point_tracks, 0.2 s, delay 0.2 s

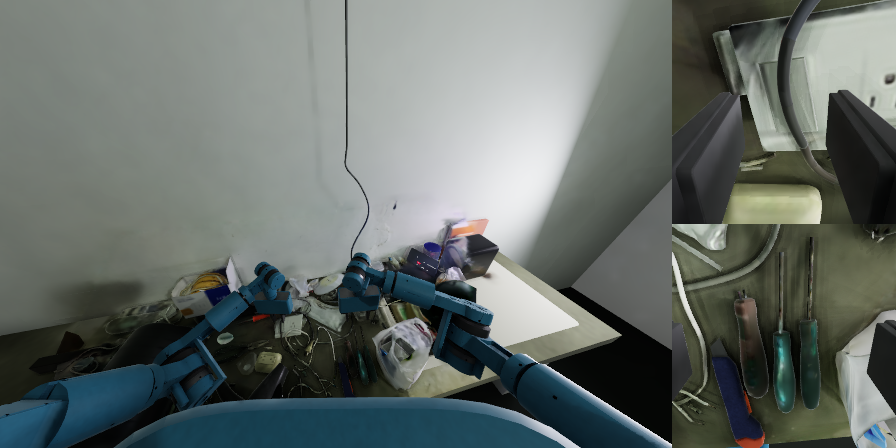R 83 360 732, 2 83 55, 99 -7 7, 72. L -250 415 824, 3 85 52, 100 0 -6, 32. Base. Camera 867, -3 -85 -53
0: (358.6, 297.4, 0.666)
1: (345.6, 317.7, 0.729)
2: (368.8, 315.2, 0.735)
10: (273.2, 301.3, 0.761)
11: (284.7, 318.9, 0.822)
12: (273.0, 318.5, 0.825)
base: (0.000, 0.000, 0.000)

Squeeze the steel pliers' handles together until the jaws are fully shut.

0: (358.6, 297.3, 0.666)
1: (345.5, 317.6, 0.729)
2: (368.8, 315.1, 0.735)
10: (272.4, 300.9, 0.759)
11: (283.6, 319.4, 0.817)
12: (272.5, 317.5, 0.826)
